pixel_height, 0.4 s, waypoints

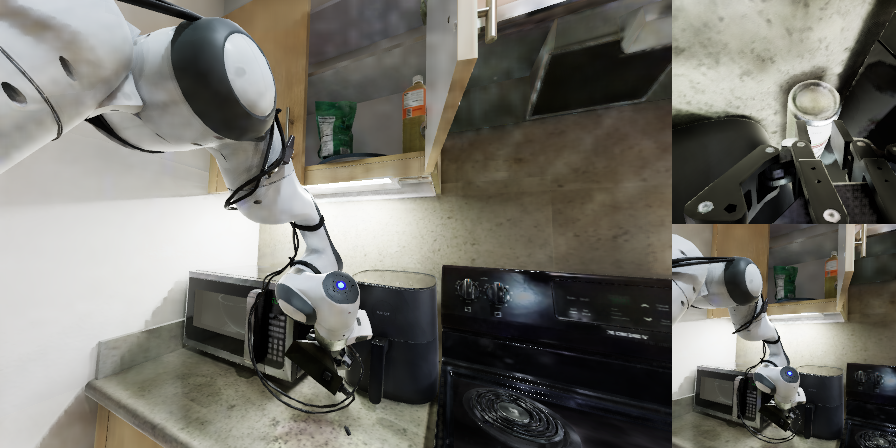R -15 328 689, -8 73 68, -85 -41 34, 24. Camera 399, 0 -8 100, 100 -3 0

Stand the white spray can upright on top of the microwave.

R325364053500499500536
